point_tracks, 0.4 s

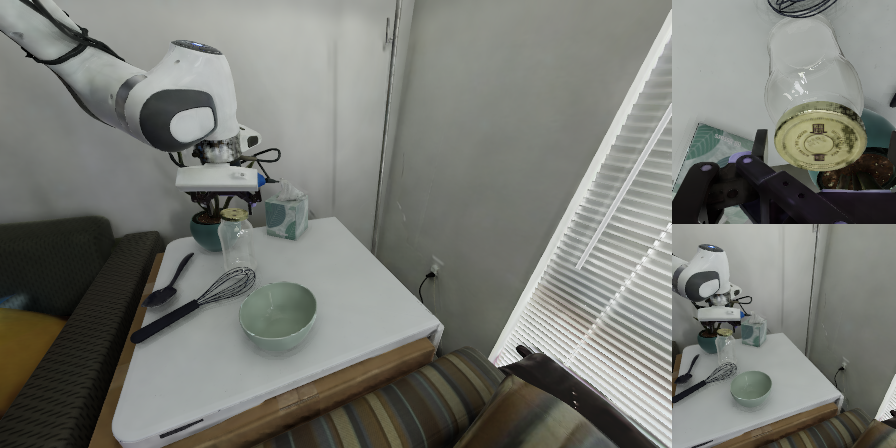R -259 -28 605, -16 69 71, -97 3 -24, 86. Camera 439, 5 -89 -45
0: (223.4, 172.2, 0.521)
1: (254.0, 212.5, 0.618)
2: (208.1, 213.2, 0.592)

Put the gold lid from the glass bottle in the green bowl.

0: (224.9, 174.4, 0.528)
1: (256.2, 213.5, 0.625)
2: (211.5, 214.9, 0.602)
